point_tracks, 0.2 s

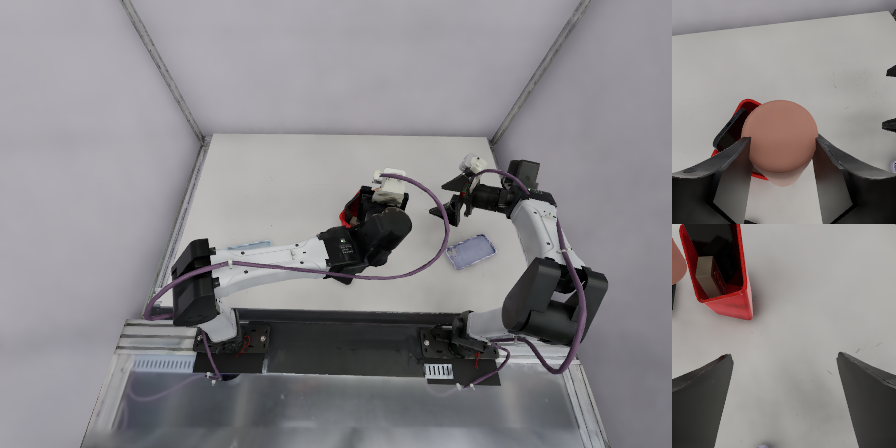R 282 -71 793, -80 -26 54, 51 -76 40, 89. L 110 -58 695, 22 -74 63, 98 18 -13, 46. Camera 848, -1 -49 -87
0: (487.9, 207.8, 0.728)
1: (432.3, 212.8, 0.772)
2: (447.4, 183.6, 0.815)
10: (375.6, 238.9, 0.619)
11: (396.3, 202.1, 0.690)
12: (368.5, 197.4, 0.699)

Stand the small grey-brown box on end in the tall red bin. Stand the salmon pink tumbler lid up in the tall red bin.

0: (489.0, 210.1, 0.719)
1: (432.9, 215.9, 0.752)
2: (445.6, 185.3, 0.799)
10: (377.8, 227.4, 0.672)
11: (381.8, 191.8, 0.748)
12: (373.7, 191.1, 0.749)
